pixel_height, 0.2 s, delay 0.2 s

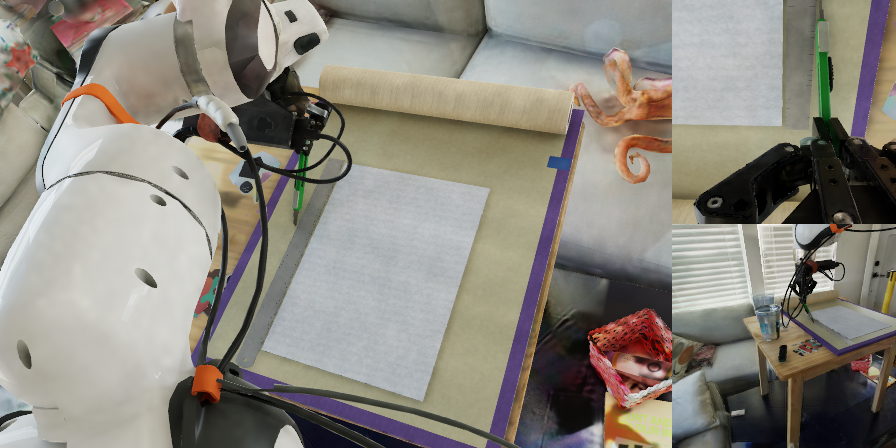R -193 632 551, 5 100 7, -93 2 35, 7. Camera 724, -19 82 54, 97 22 0

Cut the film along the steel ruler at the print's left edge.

R304141093500500500493
